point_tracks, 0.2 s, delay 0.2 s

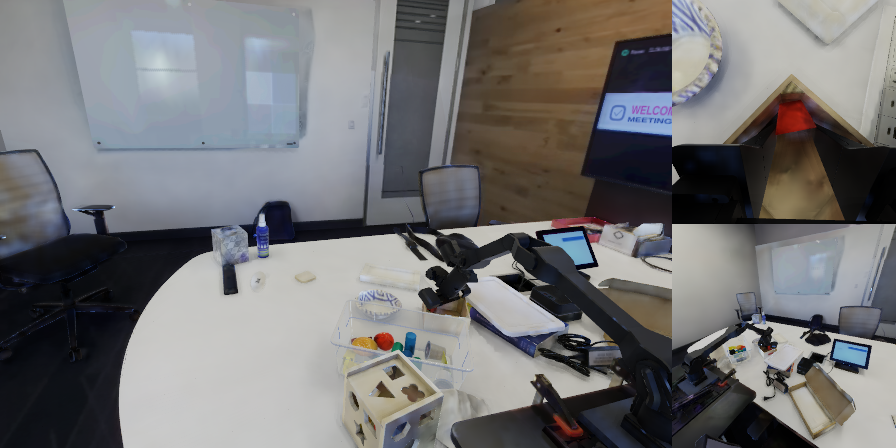R 328 269 1143, -28 69 66, 85 -13 50, 35. Camera 671, 4 -94 -35
0: (453.3, 284.1, 1.064)
1: (428.9, 307.2, 1.129)
2: (440.7, 303.0, 1.157)

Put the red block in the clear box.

0: (458.2, 278.4, 1.043)
1: (433.8, 301.9, 1.110)
2: (444.2, 298.3, 1.135)
